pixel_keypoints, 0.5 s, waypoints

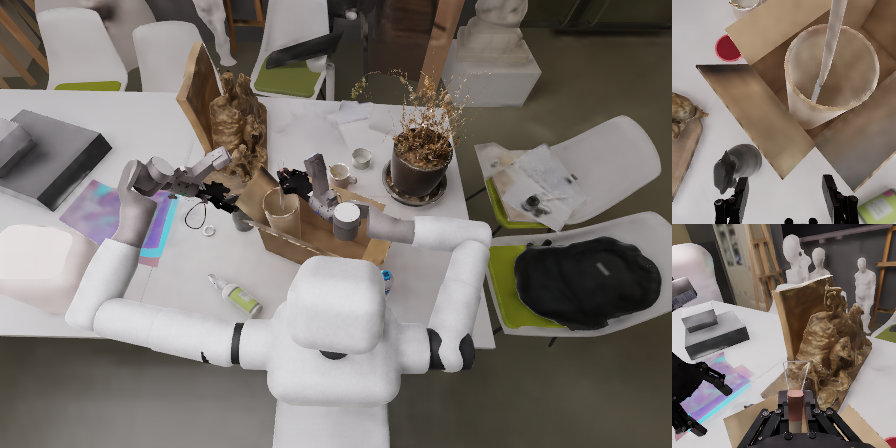R -153 -147 1011, -71 -54 44, 70 -52 49, 14. L -323 -75 1071, 48 18 86, 48 77 -42, 69. Camera 1215, 1 -49 -87

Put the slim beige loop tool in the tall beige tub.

R465472550438452567443447557 L364448500402482498390446502
